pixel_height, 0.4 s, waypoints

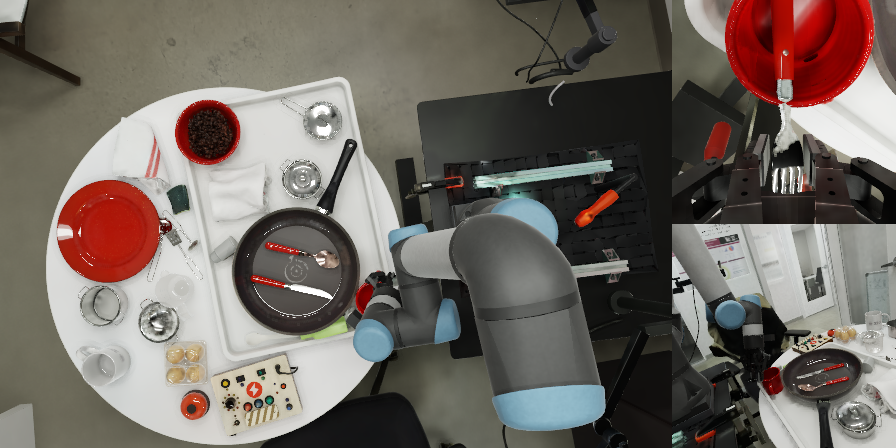R 156 1256 -76, 27 91 33, -77 0 64, 26. Camera 1371, 1 100 5, 100 -1 0

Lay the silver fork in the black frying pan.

R396282117499501500474
